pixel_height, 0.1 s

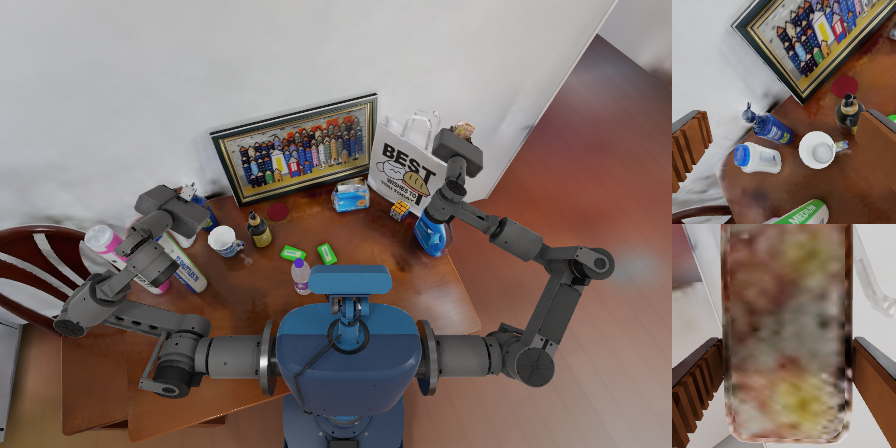R 361 771 741, 29 31 90, -87 -31 39, 54. L -373 761 514, 1 63 77, 85 40 -34, 68. Camera 1219, 0 87 50, 100 0 0

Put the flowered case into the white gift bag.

R460135442505504512459 L193198458
